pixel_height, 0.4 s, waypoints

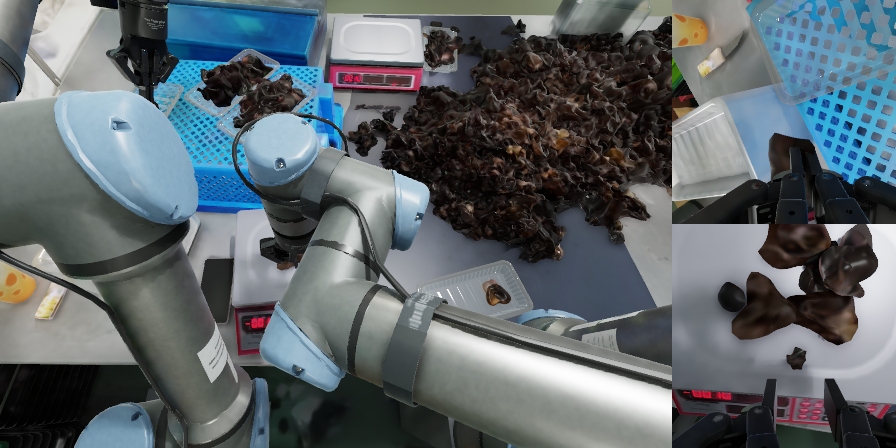R -53 559 219, 1 100 0, 98 -1 18, 34. L -379 458 527, -29 85 -44, 48 53 70, 5. Camera 759, 0 89 46, 100 0 0

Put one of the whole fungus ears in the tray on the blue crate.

R306259200500500500501 L130085258495494505496
